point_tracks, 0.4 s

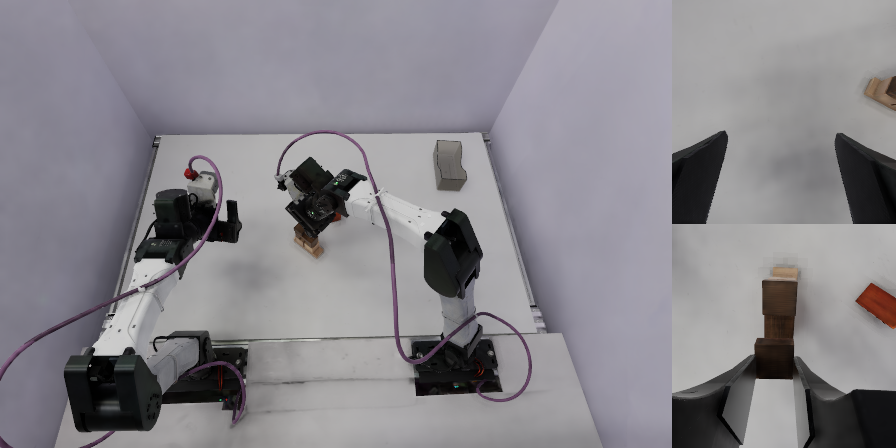R -62 10 943, -41 21 89, 61 -66 44, 29. L -285 -8 906, 20 -39 90, 98 16 -15, 91. Camera 952, 3 -51 -86
0: (330.1, 217.1, 0.836)
1: (305.8, 234.2, 0.932)
2: (317.9, 221.5, 0.954)
10: (194.6, 241.8, 0.798)
11: (242.2, 224.4, 0.897)
12: (200.8, 217.5, 0.914)

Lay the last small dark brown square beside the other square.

0: (328.0, 217.3, 0.836)
1: (305.6, 231.4, 0.936)
2: (315.1, 221.7, 0.952)
10: (194.5, 241.7, 0.798)
11: (242.1, 224.3, 0.897)
12: (200.7, 217.4, 0.914)
